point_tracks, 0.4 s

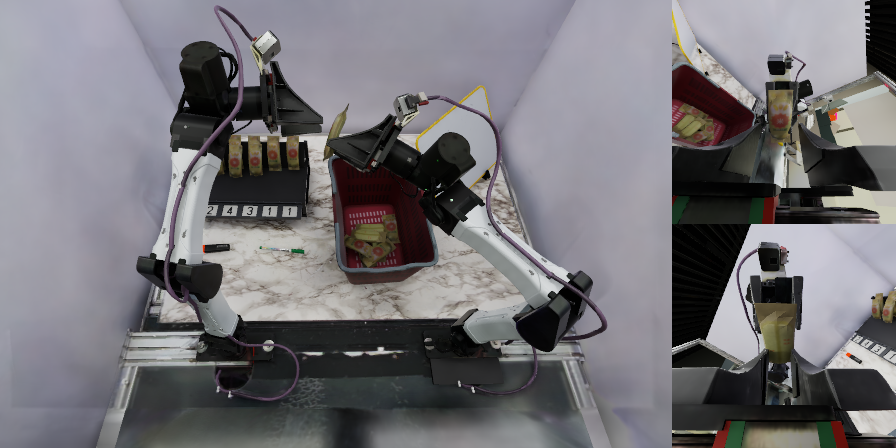R 2 -148 618, -86 -50 -4, -2 -4 100, 31. L -40 -189 612, 99 -7 7, 7 4 -100, 60. Camera 957, 0 -50 -87
0: (393.3, 176.8, 0.623)
1: (337.6, 140.6, 0.593)
2: (336.9, 146.1, 0.644)
10: (247.1, 123.6, 0.604)
11: (314.3, 113.8, 0.572)
12: (314.0, 125.6, 0.653)

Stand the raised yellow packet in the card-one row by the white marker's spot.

0: (393.3, 176.8, 0.623)
1: (337.6, 140.9, 0.595)
2: (336.9, 145.9, 0.641)
10: (259.7, 127.0, 0.609)
11: (325.8, 114.1, 0.572)
12: (325.7, 125.0, 0.653)
